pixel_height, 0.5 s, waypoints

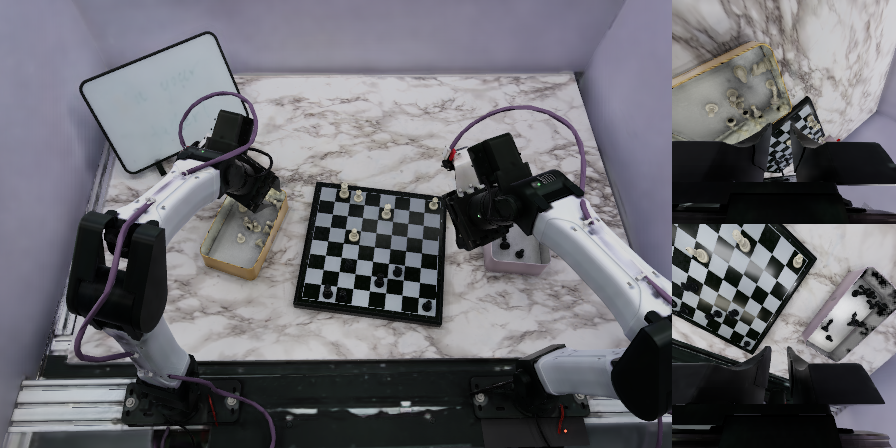R 239 815 425, -19 91 38, 89 0 46, 28. L -127 863 544, 14 88 45, 55 -45 70, 31. Camera 953, 1 88 48, 100 -1 0

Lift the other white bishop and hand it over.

R467236138500500500499 L270197075498497502501
